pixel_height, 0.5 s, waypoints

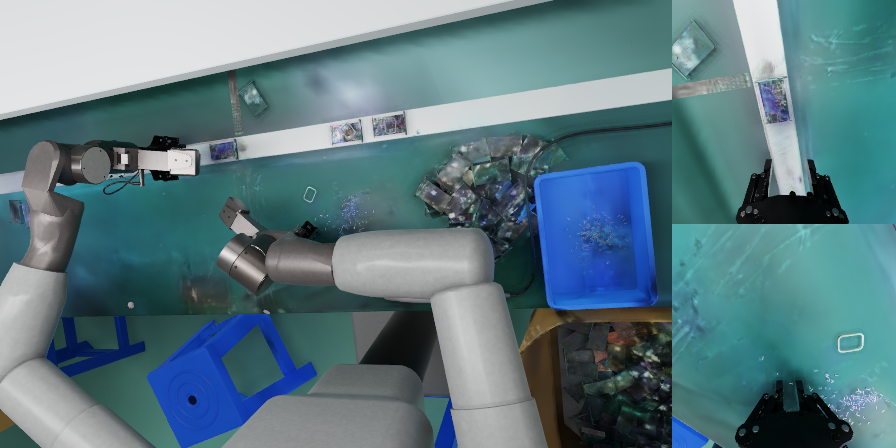R -351 882 -145, 0 100 0, 57 0 82, 15. L -630 830 20, 0 100 0, -6 0 -100, 46. Camera 895, -32 94 -12, 95 32 0

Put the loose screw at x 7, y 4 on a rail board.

R313237008501500500499 L180159065500500500501
